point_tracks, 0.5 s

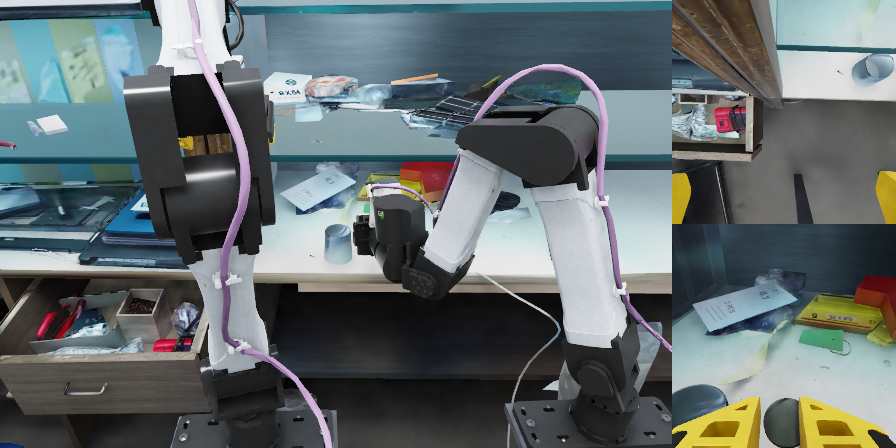R 68 -10 879, -16 -40 90, 99 -10 13, 14. L -161 -121 684, -1 52 85, 100 -1 1, 93. Camera 540, -1 -86 -51
0: (389.3, 247.1, 0.770)
1: (363.4, 219.3, 0.877)
2: (381.4, 217.5, 0.881)
10: (205.7, 75.0, 0.581)
11: (263.9, 140.1, 0.685)
12: (185.6, 140.8, 0.683)

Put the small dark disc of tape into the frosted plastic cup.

0: (366.5, 248.6, 0.779)
1: (345.6, 222.6, 0.887)
2: (361.9, 220.7, 0.890)
10: (205.7, 75.0, 0.581)
11: (263.9, 140.0, 0.685)
12: (185.6, 140.7, 0.683)
